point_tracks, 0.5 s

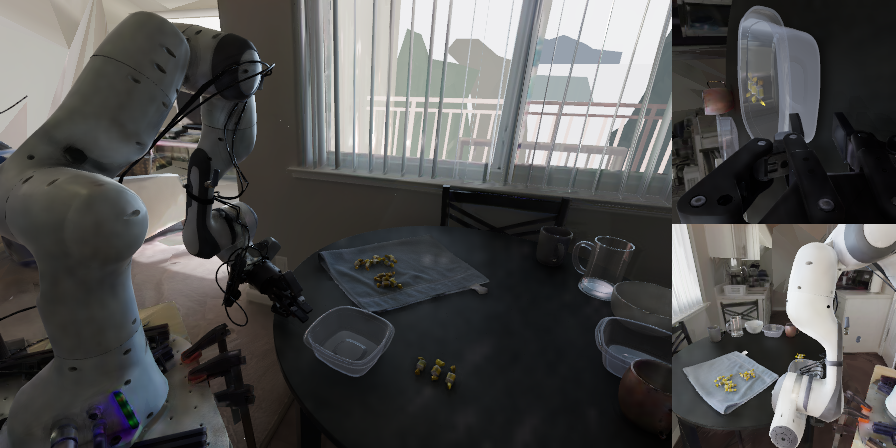R -75 210 846, 75 55 -38, -29 78 55, 30. Camera 570, 1 -92 -39
0: (270.2, 282.1, 0.892)
1: (307.0, 306.0, 0.832)
2: (301.9, 319.6, 0.859)

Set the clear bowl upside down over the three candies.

0: (269.6, 279.5, 0.890)
1: (306.6, 301.8, 0.828)
2: (302.3, 315.8, 0.855)
